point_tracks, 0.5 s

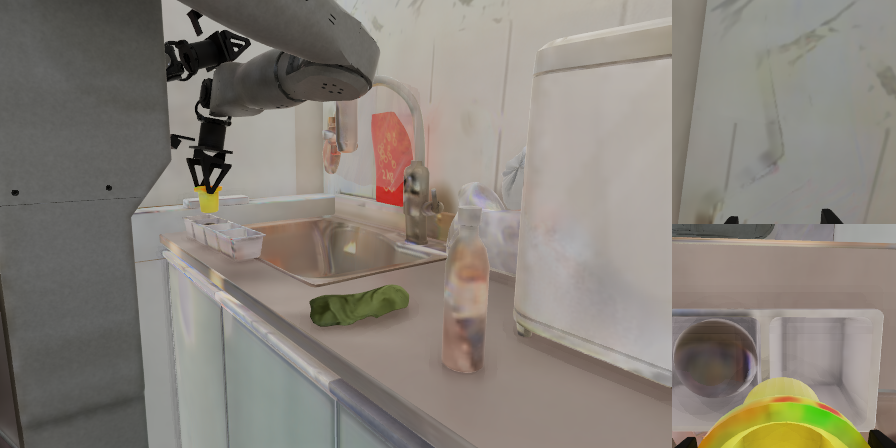R -300 -84 1073, -15 99 6, -59 -14 80, 60. L -225 -431 1129, 68 -42 60, 65 -3 -76, 30. Camera 1002, 0 -98 -18
0: (212.5, 135.2, 1.066)
1: (211.7, 188.7, 1.041)
2: (199.0, 186.0, 1.105)
10: (200.3, 55.3, 1.057)
11: (248.1, 42.1, 1.110)
12: (237.9, 48.6, 1.148)

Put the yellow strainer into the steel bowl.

0: (217.3, 131.8, 1.062)
1: (215.4, 185.4, 1.040)
2: (203.8, 182.8, 1.099)
10: (200.3, 55.4, 1.057)
11: (248.2, 42.2, 1.110)
12: (237.9, 48.7, 1.148)
